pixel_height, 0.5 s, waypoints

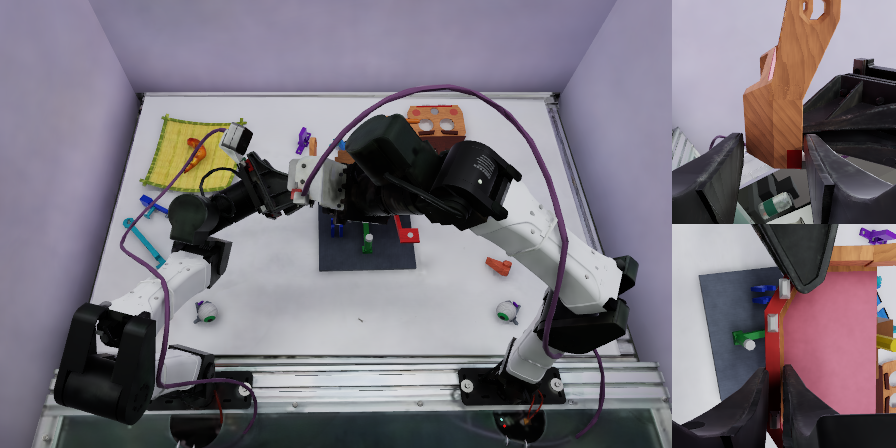R 25 604 379, -59 71 39, 6 -44 89, 7. L -30 616 412, 88 -32 34, -16 -89 -42, 34. Camera 954, 1 87 49, 100 -1 0

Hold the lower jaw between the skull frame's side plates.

R348201350500500500511 L312187338499499500466
